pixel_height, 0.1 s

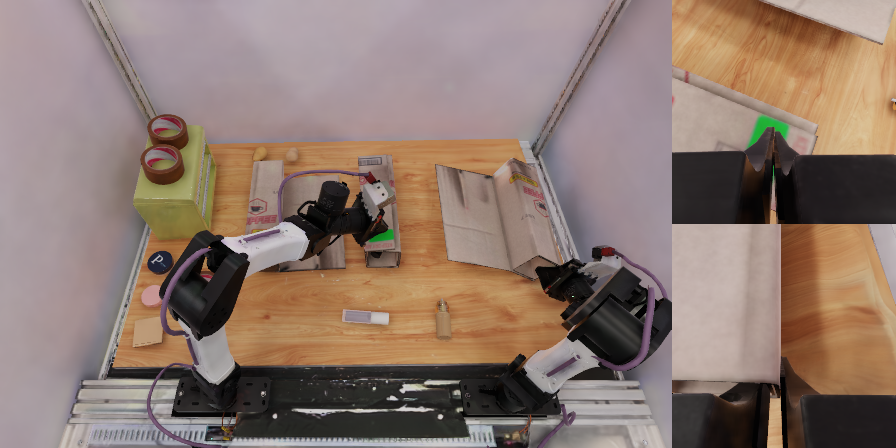R 490 902 457, -8 33 94, 89 46 -8, 6. L 98 803 523, 85 39 35, 39 -2 -92, 0. Camera 951, -2 83 55, 100 2 0

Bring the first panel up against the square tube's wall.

R522258058506495535494 L384227149
